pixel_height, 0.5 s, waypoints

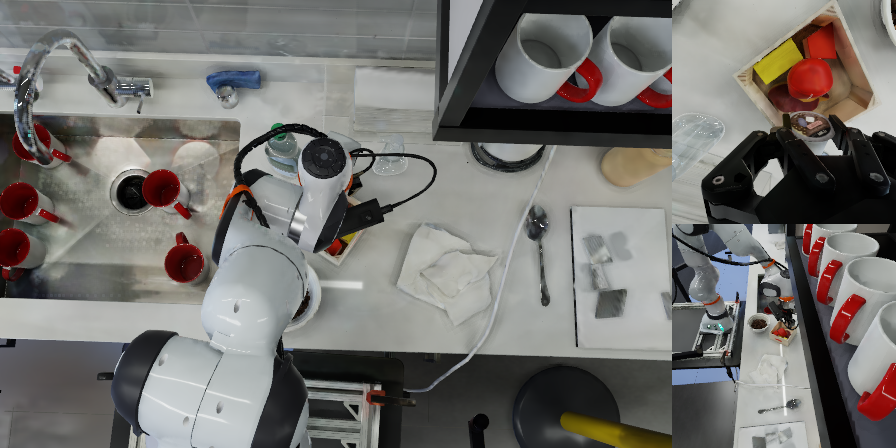R -19 1315 287, 0 100 2, -94 1 -34, 44. Camera 1413, 0 98 18, 100 0 0

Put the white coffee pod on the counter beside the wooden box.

R330204113498501500460
